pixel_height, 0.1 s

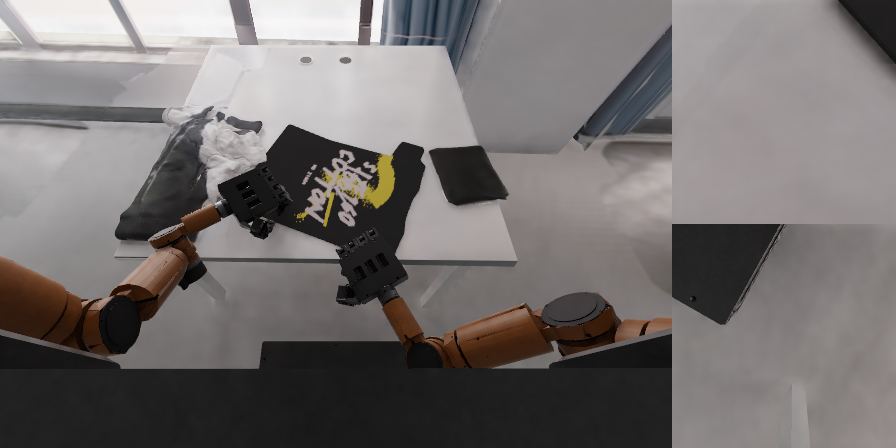R 56 771 316, 6 100 7, -19 8 -98, 41, tips -95 -76 147, -97 -116 150, -74 -136 150, -37 -90 42, -19 -109 35. L -195 770 511, -2 99 11, 32 -9 94, 41, tips -95 76 147, -97 117 150, -73 135 149, -37 91 43, -18 109 35. Base. Head 0 58. Camera 794, 0 85 53, 100 0 0

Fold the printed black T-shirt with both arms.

R356275013500500500499t500500500i499499500r500500500l500500500 L275217016500500499499t500499501i500499498m500500500r500500499l500500500 B500500500 E500499
